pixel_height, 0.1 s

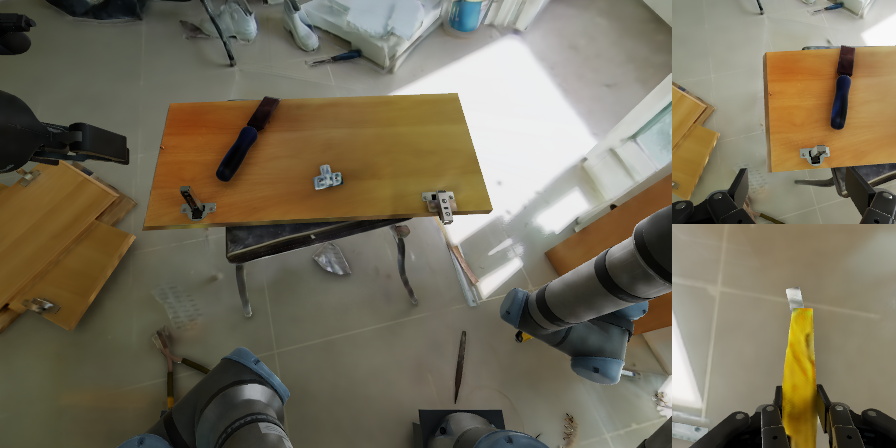R 561 951 167, 0 100 0, 41 0 -91, 32. L -304 352 271, 3 89 46, 100 -3 -1, 87. Camera 1027, 1 89 45, 100 -1 0

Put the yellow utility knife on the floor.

R536349045499519501468
